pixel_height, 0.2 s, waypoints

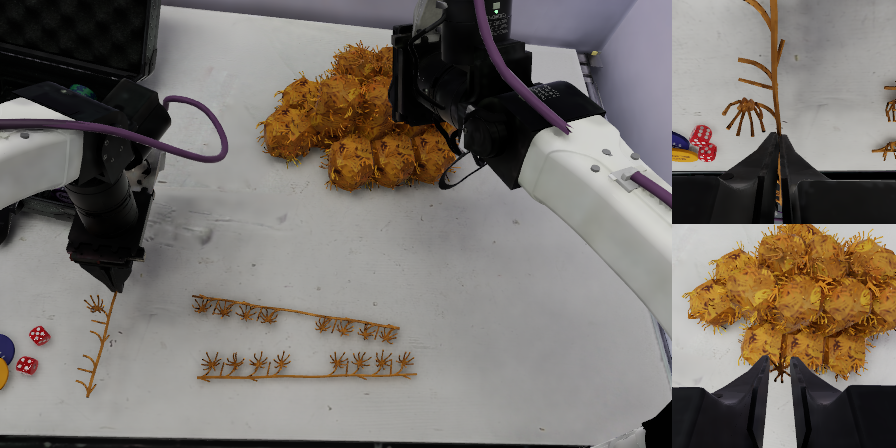R 144 500 458, -21 55 81, 97 -1 26, 17. L -177 661 268, -2 100 -1, 100 2 -6, 3. Camera 717, 11 87 48, 99 -13 0

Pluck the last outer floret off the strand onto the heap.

R441027213495489498485 L110305018499506498497
